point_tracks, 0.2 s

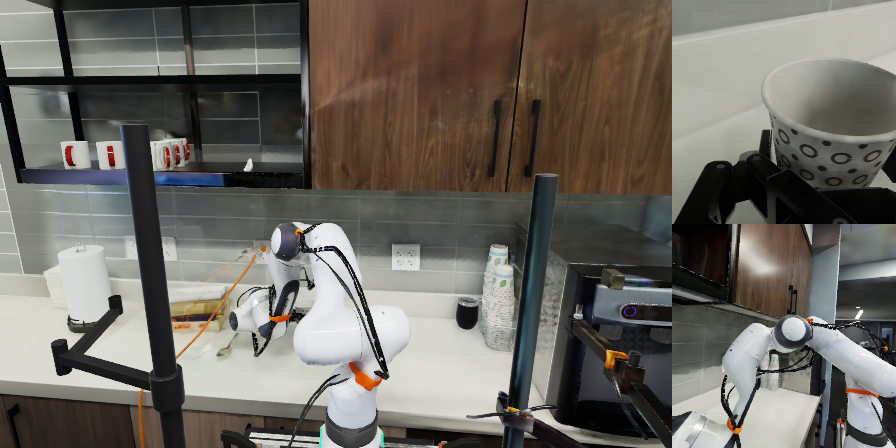R -117 364 1610, 68 9 72, 71 16 -69, 77. Camera 827, 0 -97 -26
0: (283.9, 316.4, 1.523)
1: (299.3, 310.5, 1.643)
2: (315.1, 317.9, 1.577)

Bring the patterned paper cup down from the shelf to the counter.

0: (283.9, 316.3, 1.526)
1: (299.3, 310.4, 1.646)
2: (315.0, 317.8, 1.580)
